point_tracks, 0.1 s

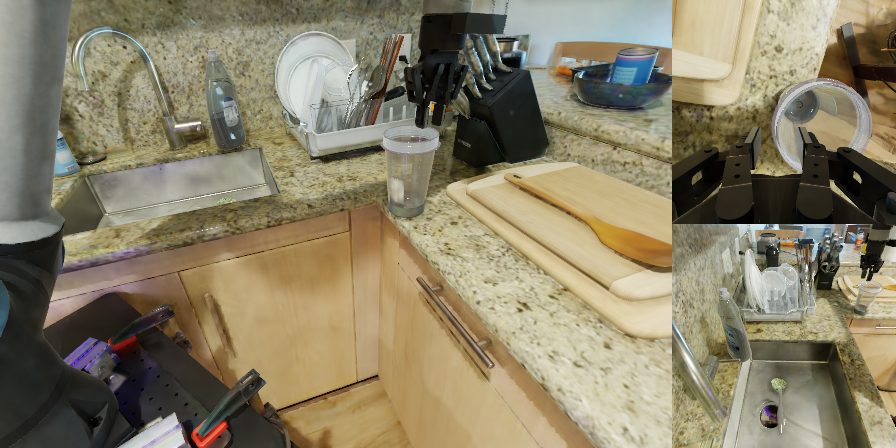R 172 -196 604, -1 87 50, -84 26 -48, 33. Camera 509, -6 -84 -54
0: (441.9, 41.0, 0.545)
1: (440.6, 114.7, 0.617)
2: (420.0, 117.8, 0.592)

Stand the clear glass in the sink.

0: (441.1, 57.3, 0.557)
1: (439.8, 127.8, 0.630)
2: (419.7, 131.3, 0.604)
